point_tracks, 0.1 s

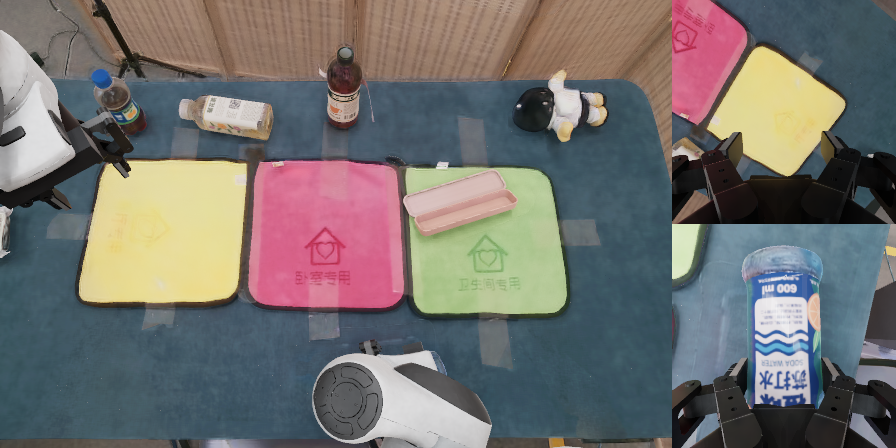R 79 260 749, 21 29 94, 22 92 -33, 60. L -298 -49 572, -1 36 93, -82 53 -21, 69. Camera 836, 1 -36 -93
0: (375.6, 389.9, 0.636)
1: (378.9, 361.1, 0.762)
2: (391.8, 412.7, 0.735)
10: (33.0, 130.1, 0.460)
11: (57.1, 202.8, 0.562)
12: (125.1, 165.7, 0.581)

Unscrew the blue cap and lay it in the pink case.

0: (376.7, 370.6, 0.618)
1: (382.5, 358.0, 0.737)
2: (389.0, 384.4, 0.723)
10: (33.2, 130.1, 0.460)
11: (57.1, 202.8, 0.562)
12: (125.1, 165.6, 0.581)
